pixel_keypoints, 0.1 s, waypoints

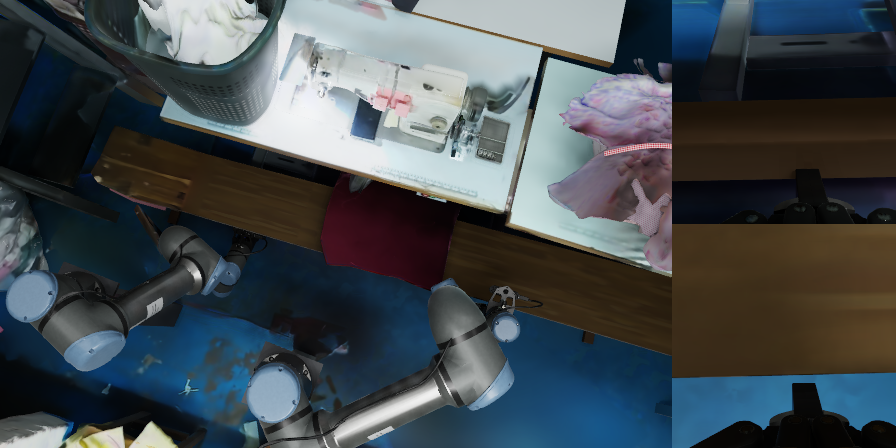R 506 277 1726, 14 -3 99, 95 28 -13, 0. L -313 -16 2065, 22 -65 73, 96 27 -5, 0. Camera 2155, 0 -20 -98

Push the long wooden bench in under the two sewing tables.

R659632501651622500654622501 L411524501423495500420494500
